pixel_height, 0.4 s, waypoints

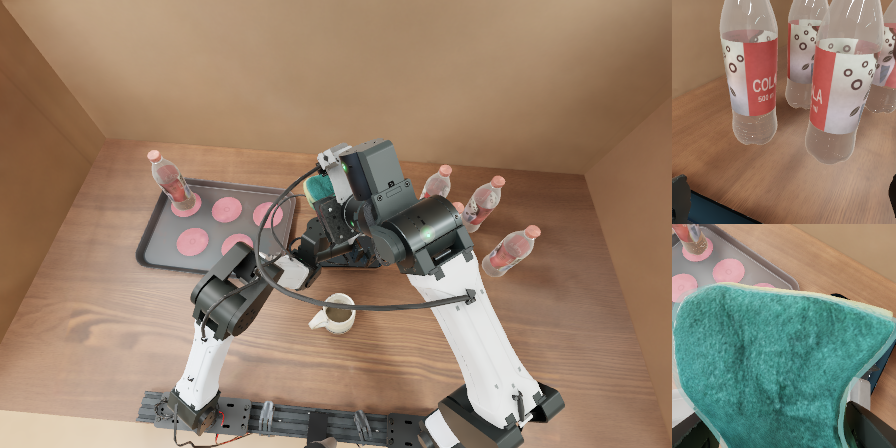R 10 506 314, -36 73 58, 85 1 52, 58. L 124 779 406, 91 13 40, 40 -3 -91, 97. Camera 895, 2 88 48, 100 -2 0

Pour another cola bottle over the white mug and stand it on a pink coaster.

R336204390500500500472 L401235109501518501501
